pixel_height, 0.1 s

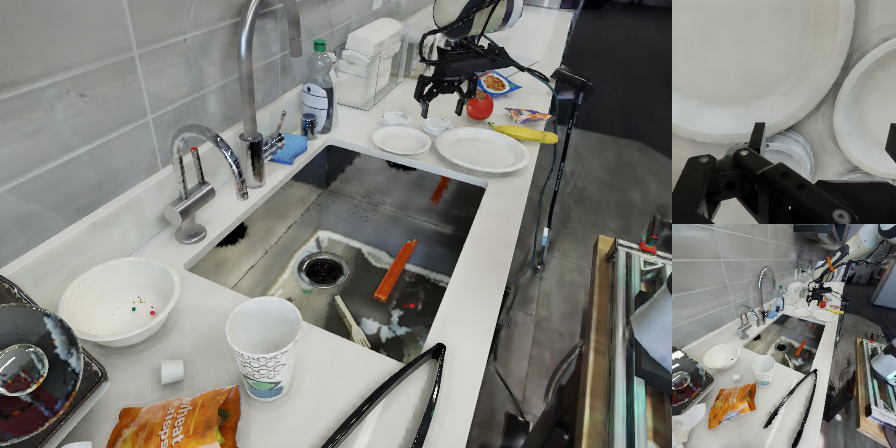R 287 449 1035, 3 100 1, -97 3 -23, 89. Camera 695, 3 61 79, 100 -6 0

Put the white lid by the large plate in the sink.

R439114231499491502500
